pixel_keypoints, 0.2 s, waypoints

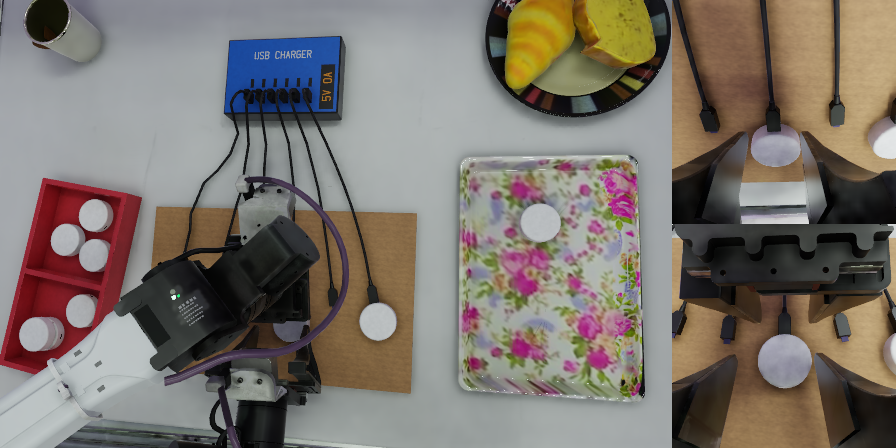R -75 143 668, 5 -88 46, 99 -2 -15, 65. L -67 92 676, 21 -11 97, 98 0 -21, 42. Camera 705, -19 -11 -98

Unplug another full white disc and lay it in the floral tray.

R436796522418653522476654520 L423635525476599521430599521
